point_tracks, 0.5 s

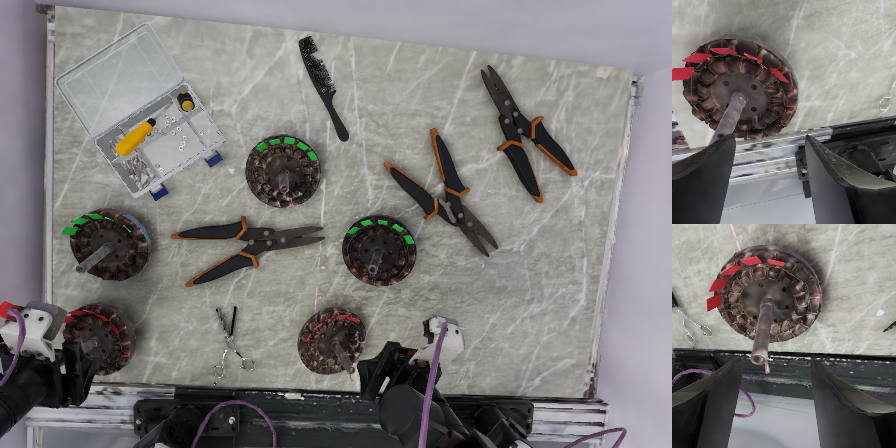R 70 234 673, -30 -37 88, 88 26 41, 51. L -403 209 640, 10 -35 93, 98 17 -4, 53. Camera 804, 8 11 -99
0: (411.9, 424.9, 0.568)
1: (359.9, 363.8, 0.659)
2: (395.9, 369.0, 0.688)
10: (14.1, 418.7, 0.528)
11: (100.4, 362.3, 0.638)
12: (56.0, 353.6, 0.641)

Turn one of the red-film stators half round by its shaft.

0: (389.2, 425.0, 0.571)
1: (338.5, 373.8, 0.668)
2: (374.6, 381.5, 0.695)
10: (-44.2, 420.5, 0.515)
11: (57.1, 387.1, 0.630)
12: (20.0, 361.7, 0.635)
